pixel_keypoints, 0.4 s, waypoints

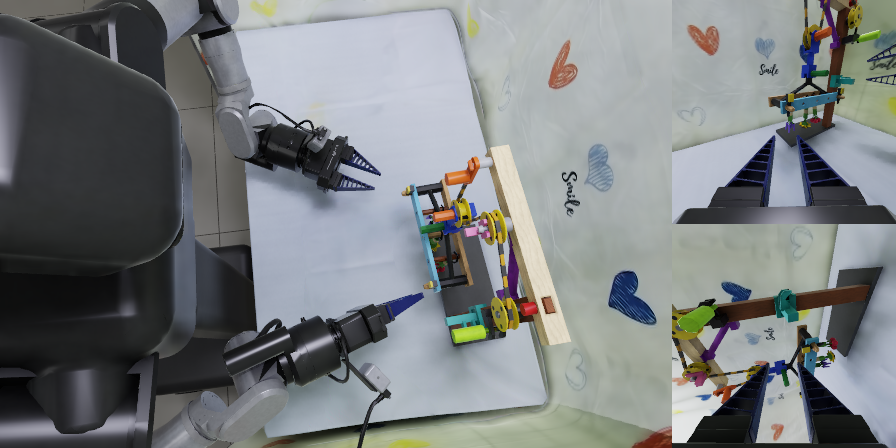R 131 127 720, 91 -29 28, -21 24 95, 42. L 78 -91 879, 92 35 -17, -39 89 -25, 33. Camera 970, 0 -27 -96

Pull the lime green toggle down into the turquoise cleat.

R517697436599673388583640405 L485406500533453499543416501
